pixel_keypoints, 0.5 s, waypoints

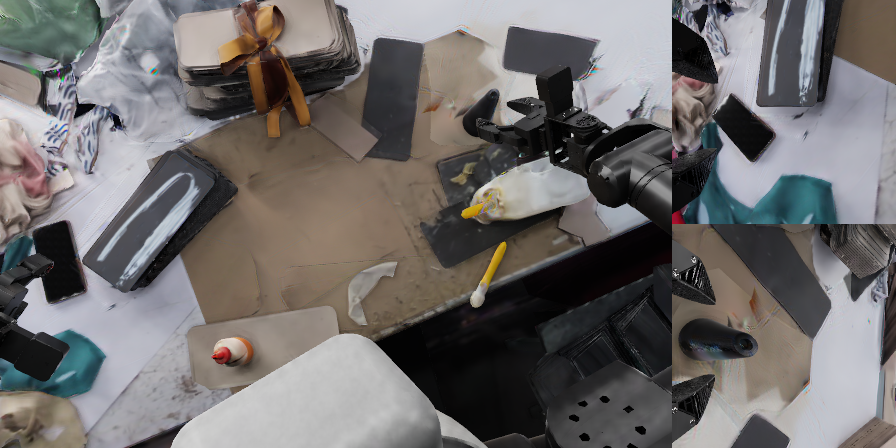R 322 -228 1012, -34 -43 84, 87 -49 11, 70. L -495 102 815, -14 -7 99, -55 84 -1, 65. Camera 1023, 0 -23 -97

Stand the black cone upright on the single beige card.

R683350534629344531661315530 L163616500189622500215561500
